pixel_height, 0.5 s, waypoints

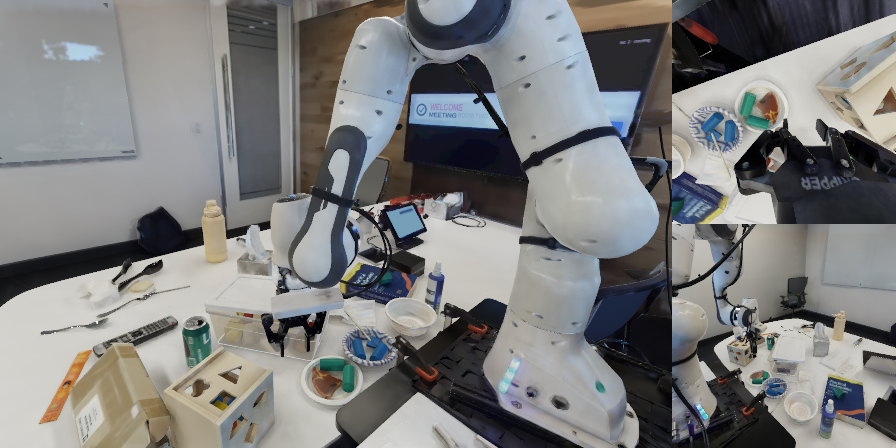R -73 504 591, 1 100 -4, -94 0 -33, 52. Camera 633, 1 33 94, 100 -4 0

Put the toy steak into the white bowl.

R329360084501431505519
